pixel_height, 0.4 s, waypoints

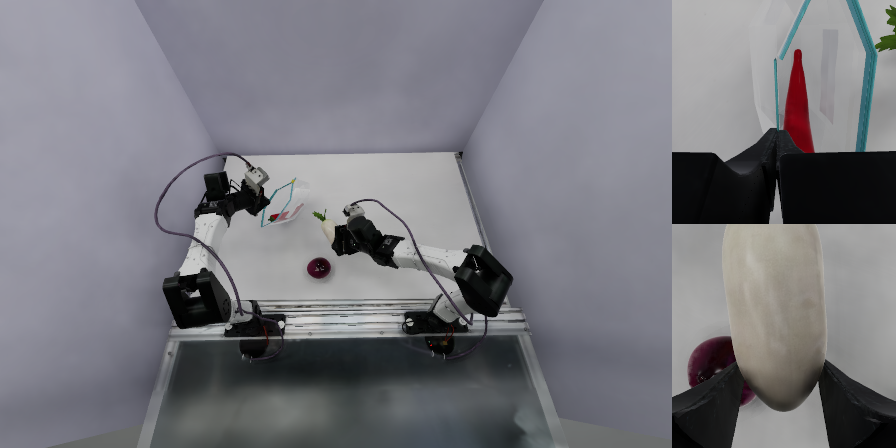R -4 843 407, -56 61 56, 82 35 44, 52. L -253 740 523, 57 51 64, 73 5 -68, 1. Camera 951, -2 87 50, 100 2 0

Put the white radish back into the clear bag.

R344242148529477452485 L267201211500500500499
